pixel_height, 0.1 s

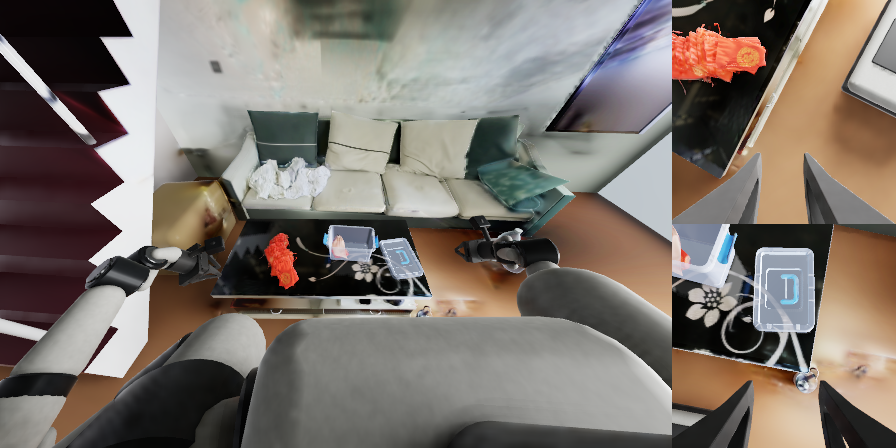R 456 546 406, -11 79 60, 98 0 18, 40. L -370 519 305, 32 91 27, 46 10 -88, 26. Base. Camera 1002, 0 71 70, 100 0 0

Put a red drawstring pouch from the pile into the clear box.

R463250456500500500499 L217271483500500500501 B509499500
